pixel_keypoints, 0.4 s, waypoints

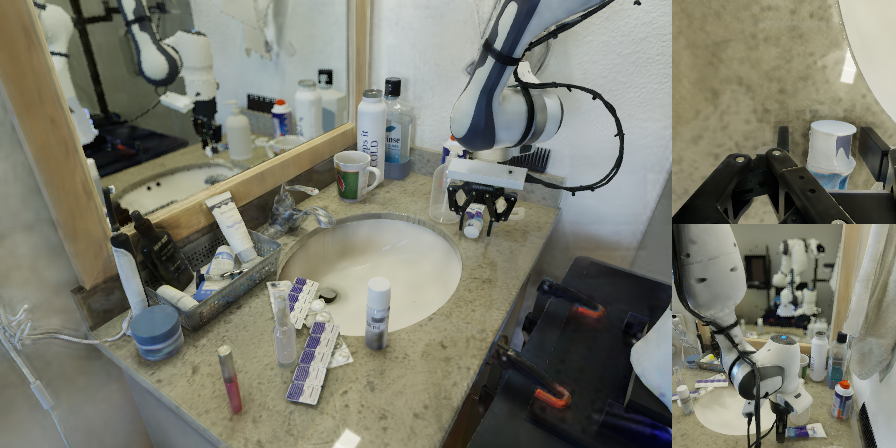R 304 10 918, 1 87 49, -90 -21 38, 55. Camera 511, -1 -85 -52

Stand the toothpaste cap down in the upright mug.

R645431504652512506620502501
